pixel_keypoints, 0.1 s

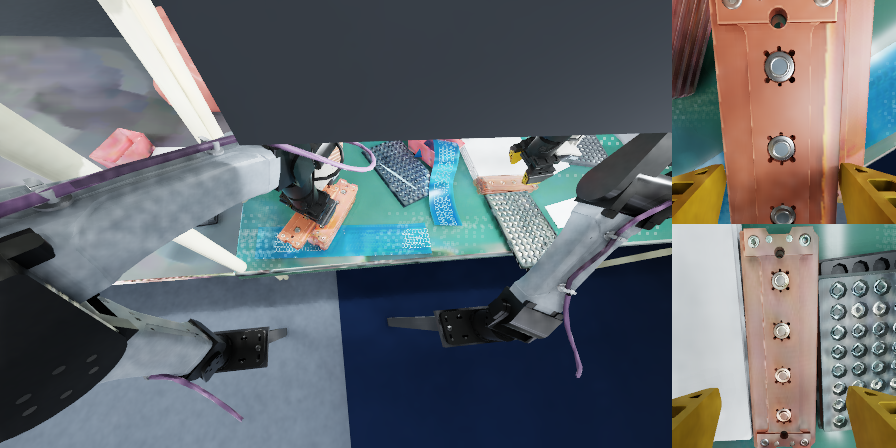R 574 -165 625, 20 42 89, 6 90 -44, 68. L -59 -38 497, 7 24 97, 87 47 -18, 62. Camera 557, 5 -43 -90

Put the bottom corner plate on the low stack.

R712375500676402503691440496 L475434483493471496478460481
